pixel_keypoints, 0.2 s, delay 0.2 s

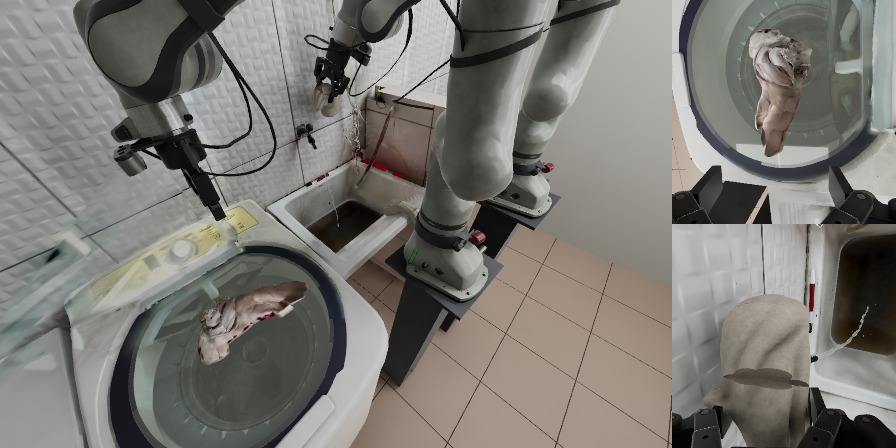R -43 -457 904, -37 62 69, 67 69 -25, 64. L -262 -26 551, 18 81 56, -61 -36 71, 88. Camera 700, -4 -71 -70

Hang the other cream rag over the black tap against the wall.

R496265521479311511488322523 L352404500
